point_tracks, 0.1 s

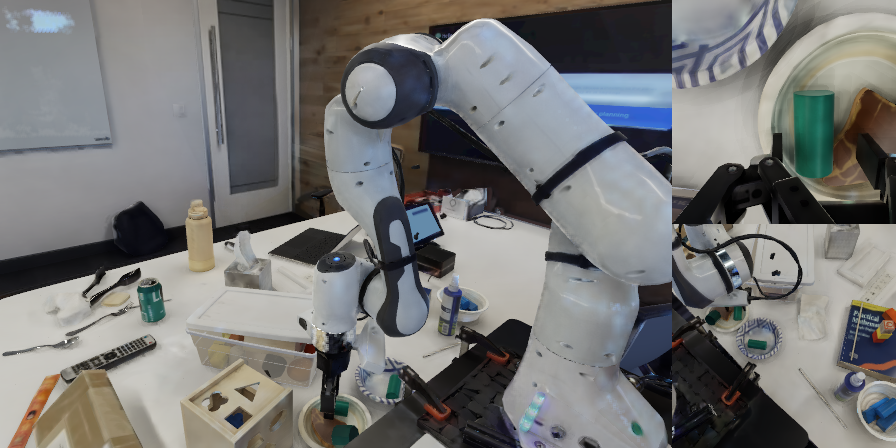R -11 383 803, -3 93 37, -12 37 -92, 56. Camera 667, 4 -94 -35
0: (332.6, 358.8, 0.758)
1: (333.1, 389.6, 0.838)
2: (328.5, 418.3, 0.768)

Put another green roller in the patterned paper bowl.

0: (332.6, 358.7, 0.758)
1: (333.1, 389.5, 0.838)
2: (328.5, 418.2, 0.768)
